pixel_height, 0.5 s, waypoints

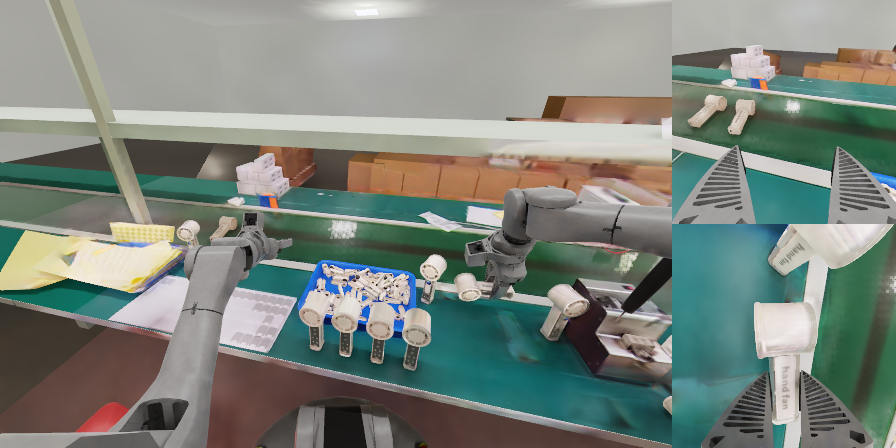R 447 525 602, 19 93 33, 8 -35 93, 38. L -210 460 749, 1 44 90, 100 -2 0, 119. Base. Camera 605, 0 46 89, 100 0 0

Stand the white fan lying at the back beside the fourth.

R491289080500500500487 L271242145 B476507500
